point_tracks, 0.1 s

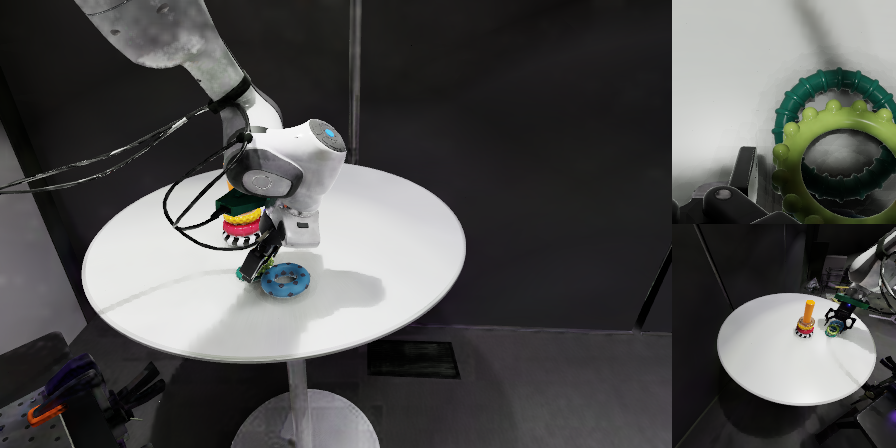R -159 88 796, -43 65 63, 39 -49 78, 88. Camera 485, -1 -87 -49
0: (278.5, 229.8, 0.721)
1: (243.4, 283.1, 0.754)
2: (272.2, 252.7, 0.838)

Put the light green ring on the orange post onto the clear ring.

0: (278.5, 228.6, 0.716)
1: (243.3, 282.2, 0.749)
2: (272.4, 251.8, 0.833)
